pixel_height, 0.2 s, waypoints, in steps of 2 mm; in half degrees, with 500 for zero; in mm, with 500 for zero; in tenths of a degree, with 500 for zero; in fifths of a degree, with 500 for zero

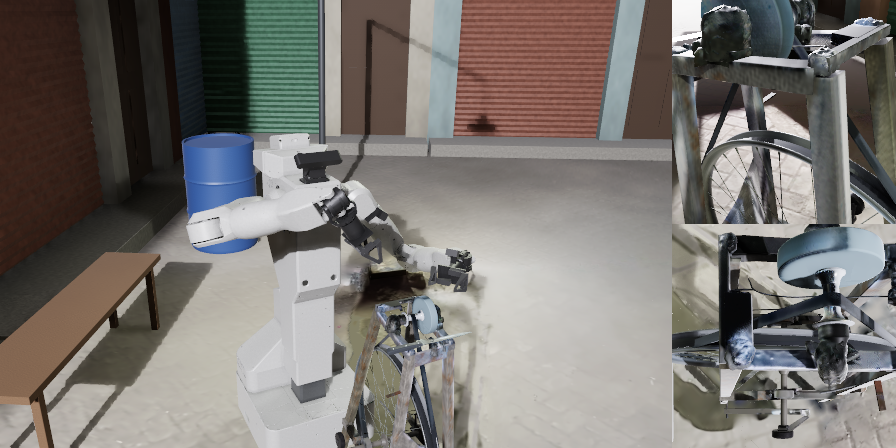R 105 677 1593, 52 83 20, 36 0 -93, 90. L 367 900 1843, -51 6 -86, -86 0 52, 89. Base. Head 0 41. Camera 1840, 0 34 94, 100 0 0

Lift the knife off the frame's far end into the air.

R372255581500500500471 L443286470500499499501 B500500500 E500500
